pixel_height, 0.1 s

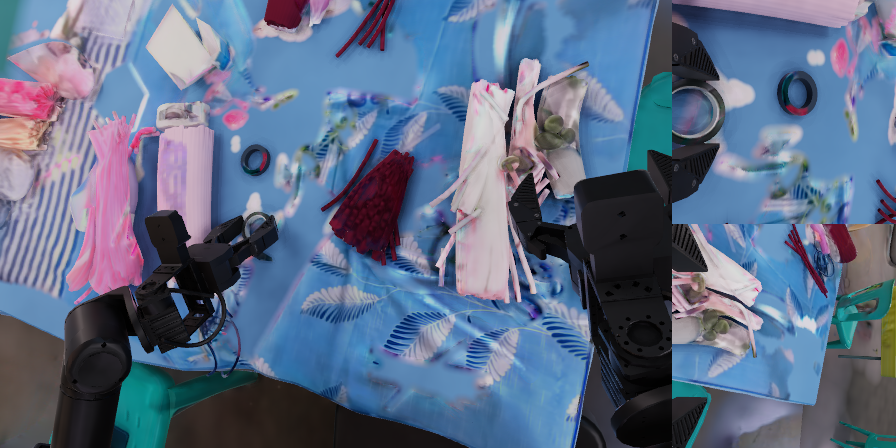R 47 565 179, -7 59 81, 100 1 8, 108. L -463 705 187, 6 78 62, 100 -1 -8, 61. Camera 720, -39 89 22, 92 40 0

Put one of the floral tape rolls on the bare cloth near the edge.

L235217071503500500459
